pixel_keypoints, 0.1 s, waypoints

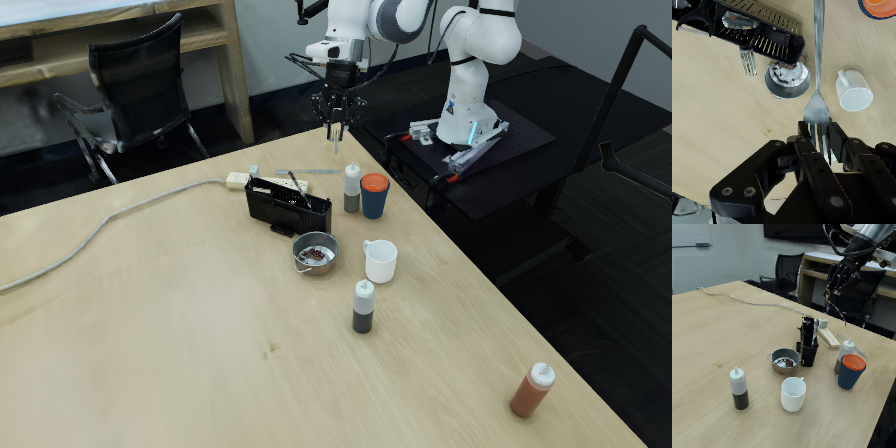R -2 -214 1116, -11 93 36, 99 13 -3, 25. Camera 964, 0 -71 -70

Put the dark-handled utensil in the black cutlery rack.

R489285509479362493487364493
